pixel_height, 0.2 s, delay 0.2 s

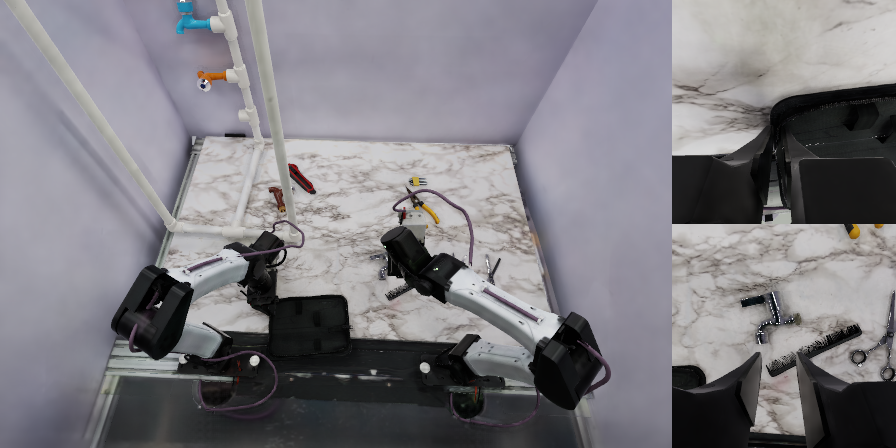R 156 865 418, -3 70 71, 100 1 3, 35. L -190 984 329, 11 99 -1, 99 -11 5, 10. Camera 999, -1 85 52, 100 1 0

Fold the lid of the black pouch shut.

R381263143506501500497 L273310019501499497490
